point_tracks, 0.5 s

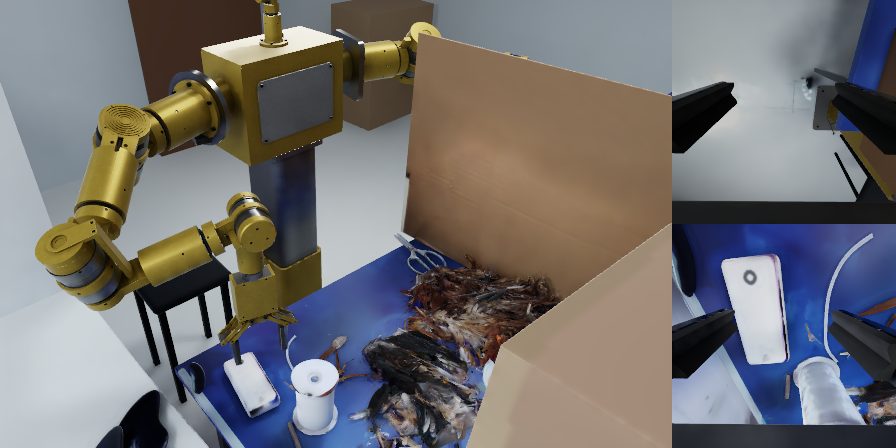R -162 285 1167, 0 83 55, 91 -23 34, 90. L 481 -91 1591, 2 82 58, -74 40 -55, 91. Camera 966, 0 -83 -56
0: (256.6, 314.7, 1.101)
1: (236.4, 363.8, 1.148)
2: (285.2, 348.0, 1.186)
10: (505.7, 156.9, 1.522)
11: (488.0, 200.1, 1.561)
12: (509.5, 186.2, 1.621)

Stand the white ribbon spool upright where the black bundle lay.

0: (281.9, 309.2, 1.142)
1: (254.7, 364.2, 1.148)
2: (305.4, 359.7, 1.181)
